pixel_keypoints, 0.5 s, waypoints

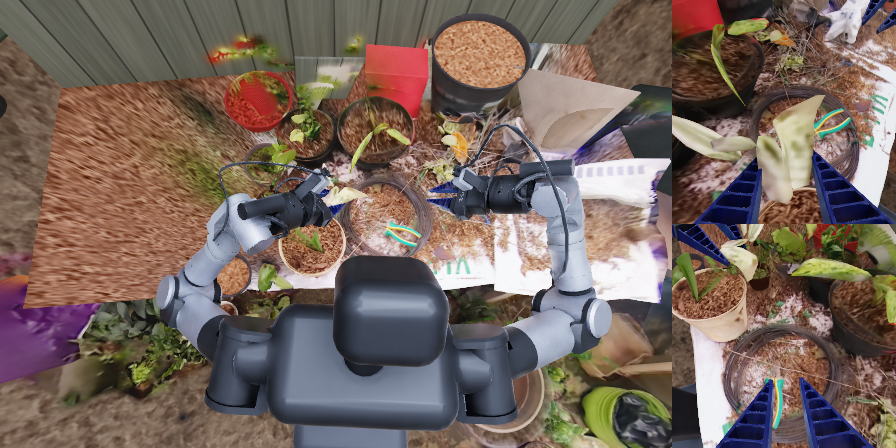R 246 -73 959, -78 -5 63, 31 -90 30, 26. L 3 -66 973, 71 -25 66, 57 75 -32, 43. Camera 1157, 0 -32 -95

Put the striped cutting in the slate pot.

R642458499593471498598444500 L396507493439489504425472499
